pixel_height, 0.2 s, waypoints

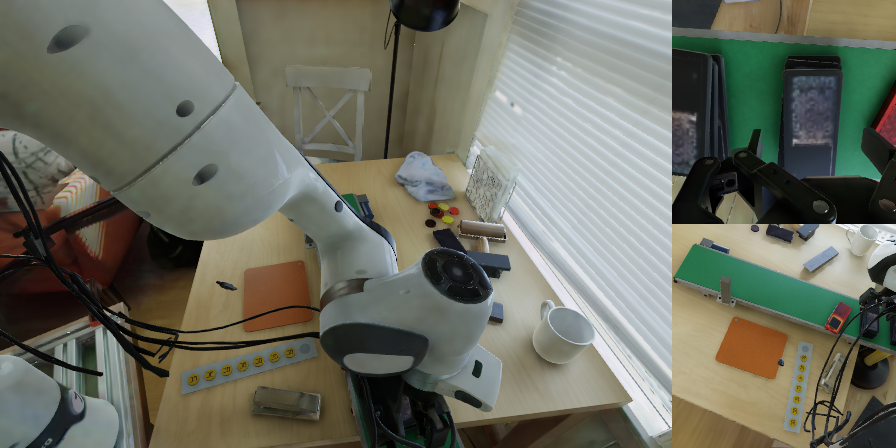R 107 594 195, -1 100 -2, -27 1 96, 89. Camera 679, -1 68 74, 100 2 0

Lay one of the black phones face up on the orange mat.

R410406079501499499500
